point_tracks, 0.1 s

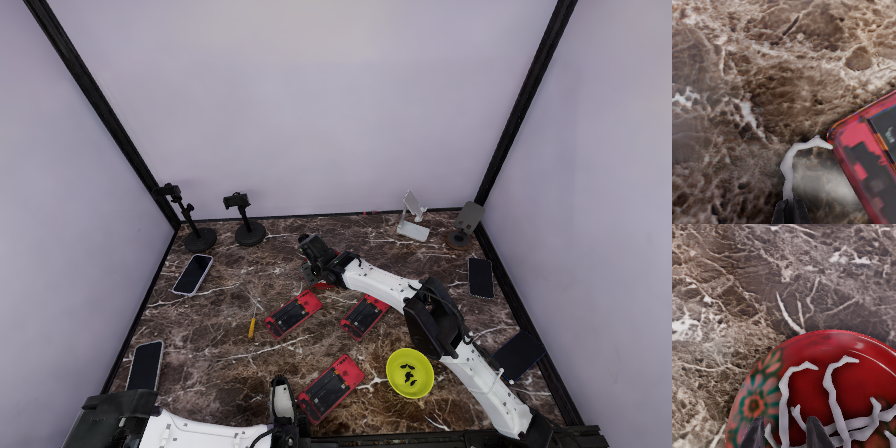R -74 137 942, -32 9 94, 85 -41 33, 25. L -110 460 686, -8 27 96, 98 -17 13, 5. Camera 826, -3 -68 -73
0: (323.4, 269.0, 0.829)
1: (306.6, 270.3, 0.935)
2: (318.9, 263.9, 0.950)
10: (284.0, 446.1, 0.571)
11: (294.0, 421.3, 0.688)
12: (283.0, 424.2, 0.684)

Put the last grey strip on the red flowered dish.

0: (326.6, 263.6, 0.799)
1: (309.4, 266.3, 0.905)
2: (322.1, 259.8, 0.920)
10: (284.2, 446.0, 0.567)
11: (293.4, 422.0, 0.683)
12: (284.7, 424.3, 0.681)
